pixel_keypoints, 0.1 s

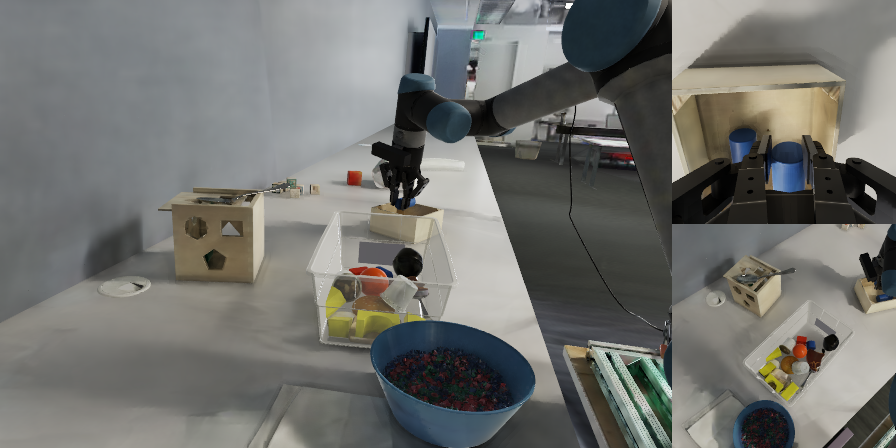R 159 -59 1139, -5 84 54, -73 -40 55, 24. Camera 350, 5 -96 -29

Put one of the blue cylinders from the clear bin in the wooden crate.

R568426504564492512557487500
